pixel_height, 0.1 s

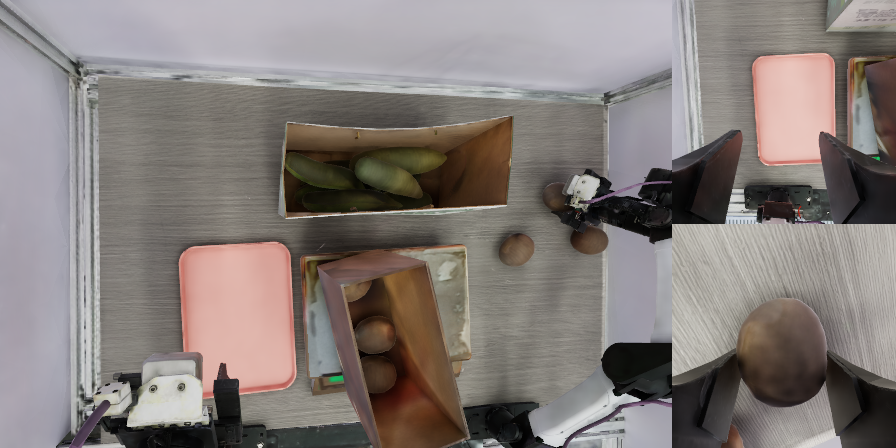R 656 821 47, -41 85 32, 35 -18 92, 65. L -85 472 -170, 0 75 66, 100 0 0, 65. Camera 852, 17 99 -1, 99 -17 0

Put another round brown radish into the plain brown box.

R570199049500500500460 L190373380500500500501
